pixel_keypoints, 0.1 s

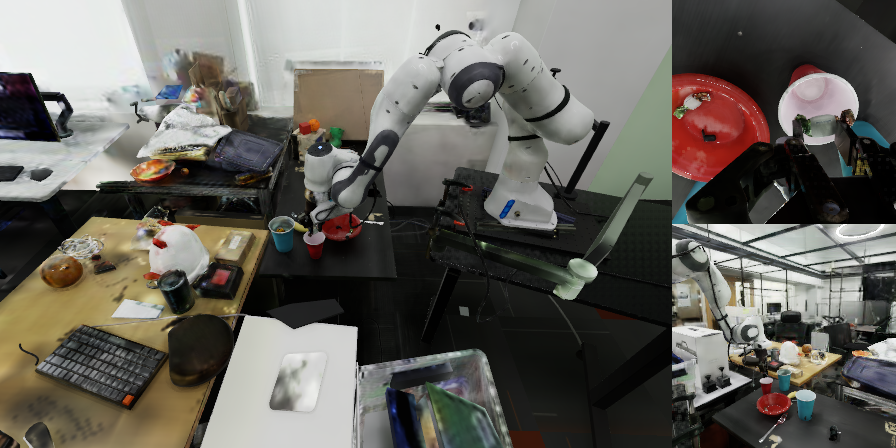R -73 14 1202, -8 66 75, -88 31 -37, 29. Camera 926, 0 -76 -64

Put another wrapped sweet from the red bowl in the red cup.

R478481513480514508474516518
